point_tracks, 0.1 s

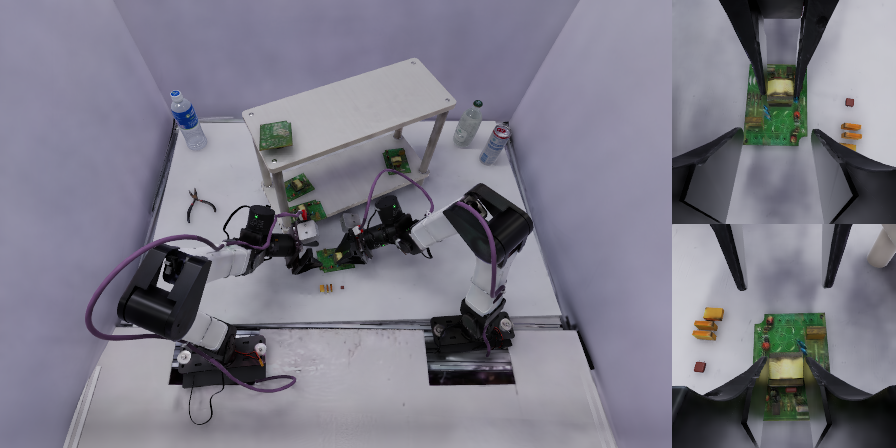R 10 85 1003, -92 32 22, -17 -84 51, 28. L -50 76 966, 88 6 46, 21 84 -50, 54. Camera 941, 1 -51 -86
0: (381.8, 241.7, 0.976)
1: (341.3, 263.4, 0.991)
2: (338.2, 247.8, 1.015)
10: (272.5, 252.3, 0.910)
11: (319.5, 266.0, 0.948)
12: (314.4, 241.1, 0.984)

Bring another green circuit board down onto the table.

0: (381.7, 241.1, 0.975)
1: (341.9, 265.7, 0.986)
2: (337.7, 244.9, 1.019)
10: (272.5, 252.3, 0.910)
11: (319.5, 266.2, 0.947)
12: (314.3, 241.0, 0.984)
